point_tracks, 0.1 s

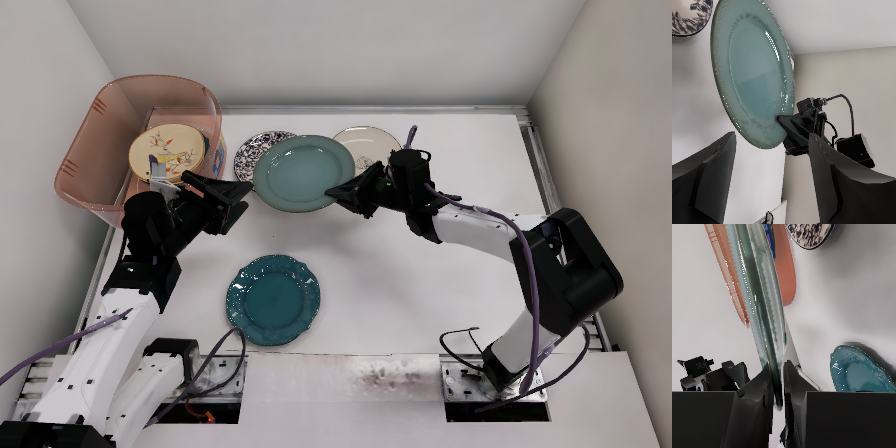R -5 -67 817, -75 -26 61, 30 70 65, 5. L -183 -56 739, 42 -64 65, 34 -55 -76, 56. Camera 854, 0 -49 -87
0: (379.6, 205.4, 0.743)
1: (331.9, 188.0, 0.809)
2: (335.4, 196.9, 0.825)
10: (201.1, 236.0, 0.661)
11: (244.4, 182.5, 0.710)
12: (238.3, 206.7, 0.768)

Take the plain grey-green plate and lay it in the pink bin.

0: (371.8, 192.5, 0.733)
1: (323.3, 171.0, 0.789)
2: (325.7, 178.0, 0.804)
10: (201.0, 235.9, 0.661)
11: (244.4, 182.3, 0.709)
12: (238.2, 206.7, 0.768)
